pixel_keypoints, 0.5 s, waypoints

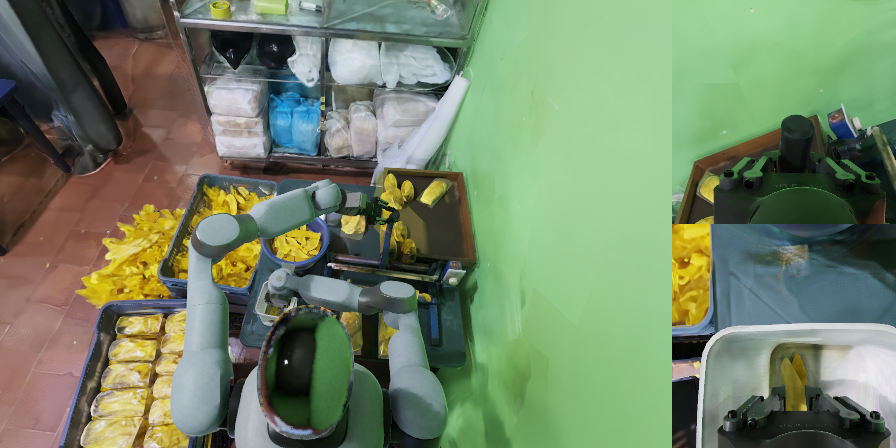R -229 310 1409, -24 43 87, 95 29 11, 20. L 205 -23 1264, 80 19 56, -14 98 -13, 29. Camera 1387, 3 -56 -83

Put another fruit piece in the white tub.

R443611504433620504446626504 L534478500559493502560484499
